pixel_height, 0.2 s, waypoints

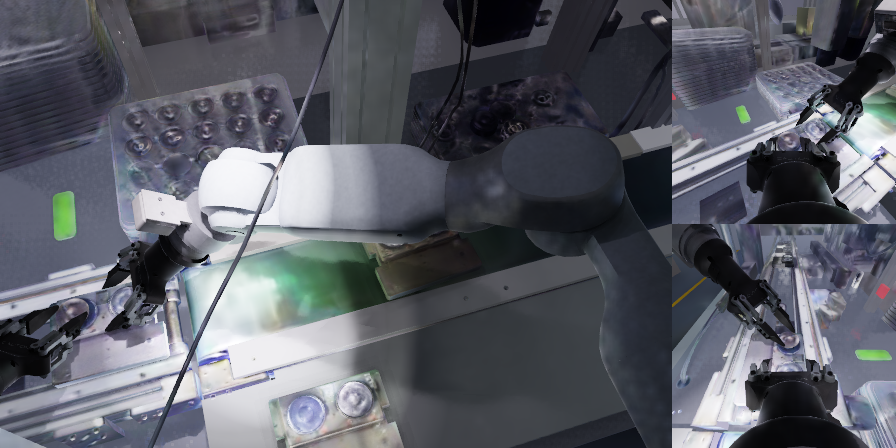R -322 745 315, -72 67 -21, -28 0 96, 63. L -365 722 297, 18 62 76, 97 -1 -23, 43. Camera 778, 0 85 52, 100 0 0

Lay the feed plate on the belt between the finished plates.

R108308033500500500486 L073313050500500500493
